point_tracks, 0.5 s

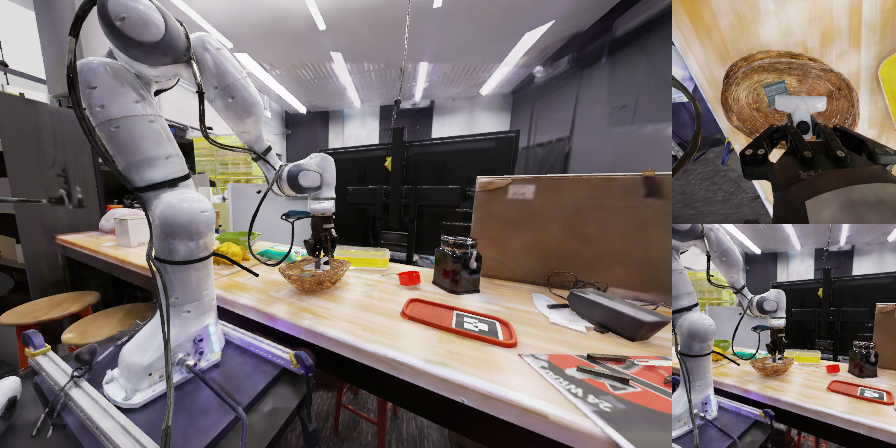R -47 132 727, -2 99 12, 68 -8 73, 34. Camera 306, 1 -99 -13
0: (322.1, 227.9, 0.713)
1: (315.7, 265.6, 0.708)
2: (327.6, 262.2, 0.747)

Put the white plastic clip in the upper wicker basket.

0: (321.9, 233.5, 0.716)
1: (320.0, 269.8, 0.725)
2: (324.5, 268.2, 0.740)
